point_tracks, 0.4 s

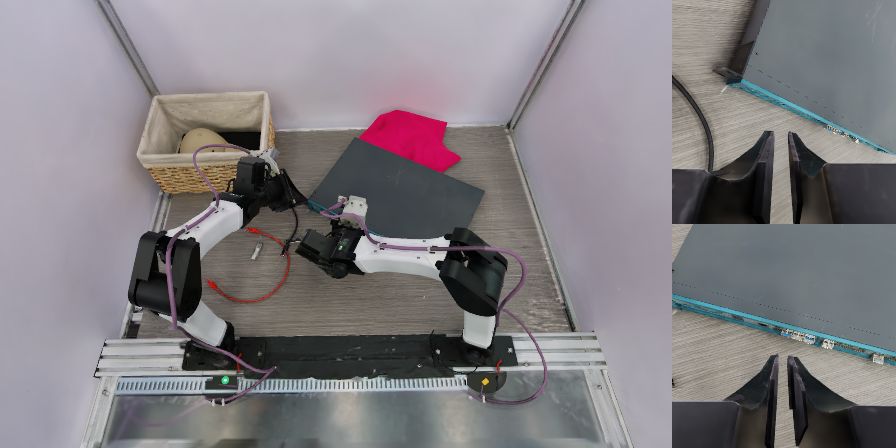R 42 13 951, 25 -57 79, 97 21 -15, 6. L -96 -70 1003, 54 -25 80, 77 -24 -59, 10. Camera 951, -3 -50 -87
0: (341.4, 258.6, 0.857)
1: (347.3, 227.9, 0.953)
2: (357.2, 230.1, 0.949)
10: (270.8, 207.7, 0.907)
11: (304.8, 196.7, 0.994)
12: (296.9, 199.8, 1.012)

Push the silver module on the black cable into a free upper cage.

0: (347.4, 267.2, 0.846)
1: (330.2, 242.5, 0.947)
2: (341.8, 238.1, 0.949)
10: (242.5, 218.8, 0.827)
11: (282.1, 201.5, 0.913)
12: (264.9, 202.1, 0.939)
